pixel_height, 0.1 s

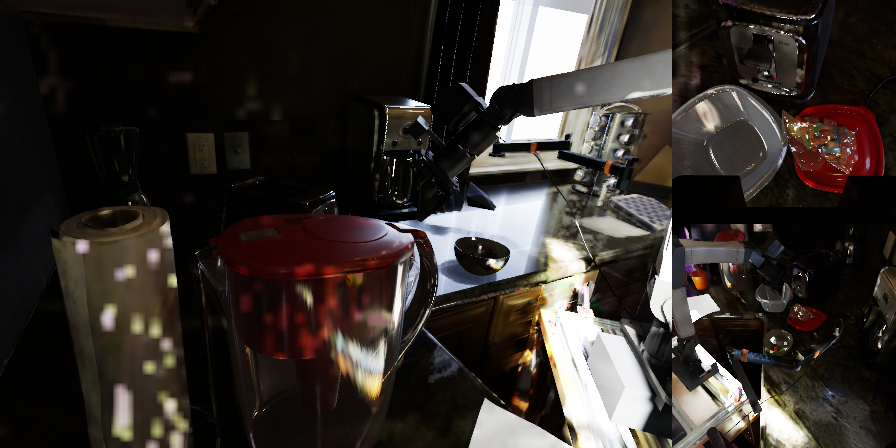R 182 234 670, -61 77 18, 27 -2 96, 23. Camera 398, 1 36 93, 100 -4 0

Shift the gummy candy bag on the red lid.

R410227119496489491501
